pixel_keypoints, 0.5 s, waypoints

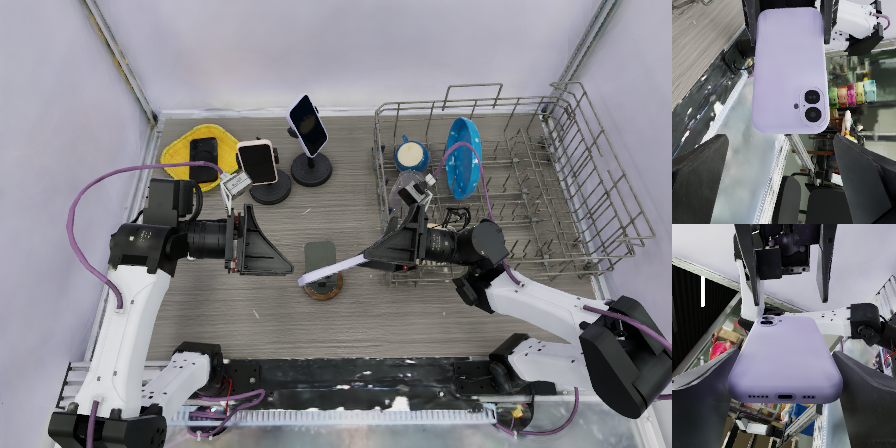R 50 51 736, -97 -16 -17, -20 19 96, 76. L -88 67 709, 97 5 24, 25 -15 -96, 87. Camera 968, -1 -50 -87

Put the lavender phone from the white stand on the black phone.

R599572493536581520529581468 L389564514465598490458598499
